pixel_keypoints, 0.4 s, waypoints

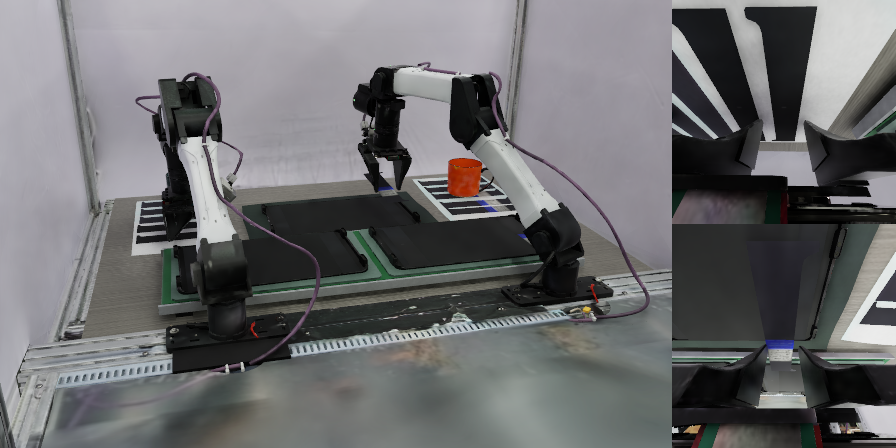R 121 -95 1486, -4 86 51, 97 -9 23, 51. L -365 10 1415, 6 92 39, 24 37 -90, 64. Camera 565, 0 -93 -38

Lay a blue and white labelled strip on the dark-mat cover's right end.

R555373502538444502562441501 L331430500340516498340495502
